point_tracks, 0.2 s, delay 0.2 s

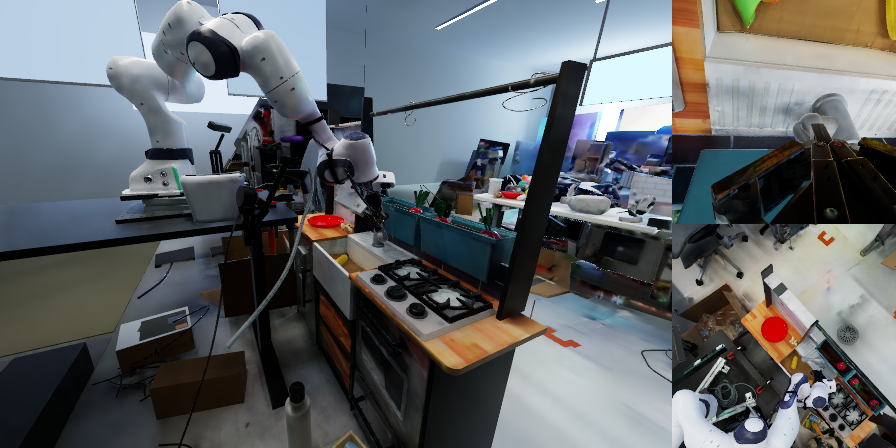R 148 14 935, 28 75 60, -59 -36 72, 0. Camera 488, 0 -96 -29
0: (370.9, 200.9, 0.863)
1: (379.6, 229.0, 0.928)
2: (375.5, 226.9, 0.942)

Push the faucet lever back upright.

0: (373.9, 200.2, 0.864)
1: (382.4, 227.8, 0.931)
2: (378.4, 225.7, 0.946)
